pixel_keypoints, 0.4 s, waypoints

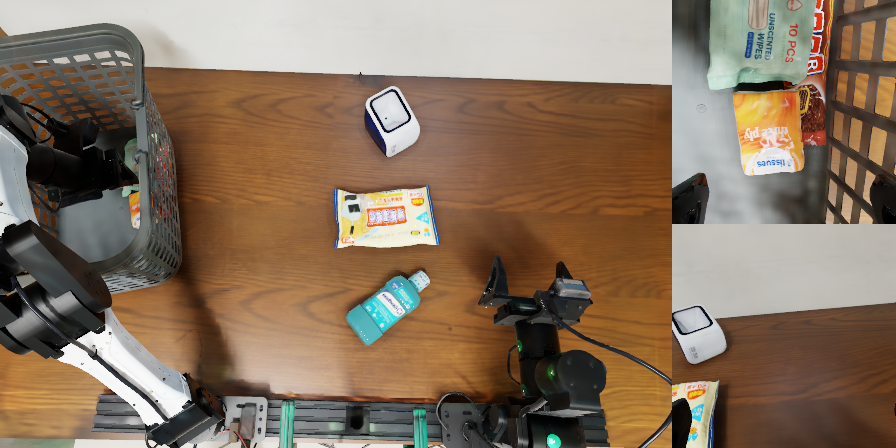R 304 68 652, 8 -90 44, 100 10 1, 97. L -398 -68 739, 24 14 96, 94 -26 -20, 76. Camera 819, 1 -35 -94

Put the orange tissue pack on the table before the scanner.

R700679499654559499727569499 L236420551314441543268463541
